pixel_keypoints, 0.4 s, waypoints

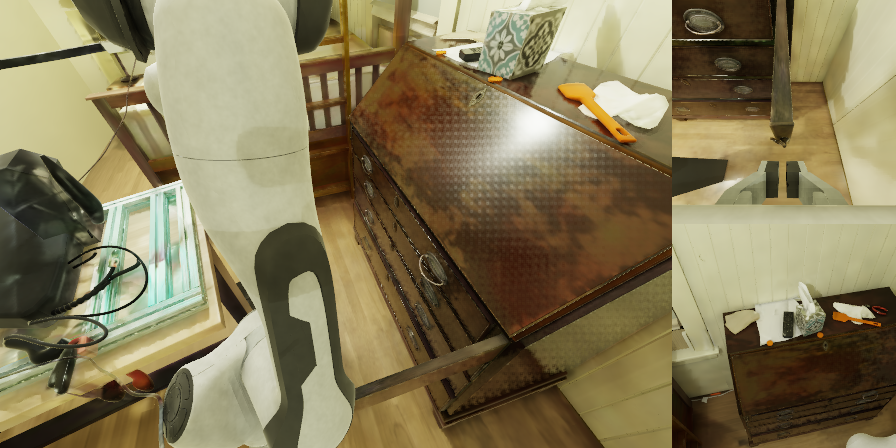R -23 333 490, 53 49 69, 26 68 -68, 6. Camera 528, -9 -69 -72

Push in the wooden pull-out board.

R443775506487761507491791499
